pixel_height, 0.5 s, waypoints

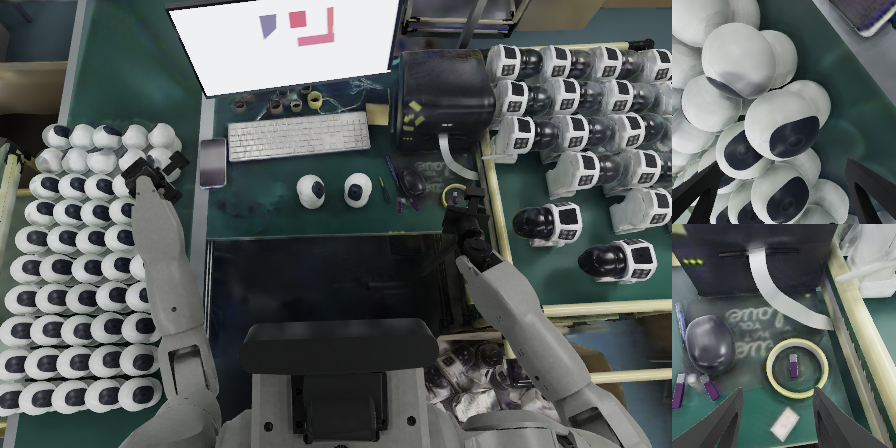R 336 1072 379, 7 59 81, 100 0 -9, 49. L -460 1059 423, -31 89 35, 66 46 -60, 89. Camera 1165, 1 96 29, 100 -1 0

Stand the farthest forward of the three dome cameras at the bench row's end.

R460204093500500500501 L155185042500500500501
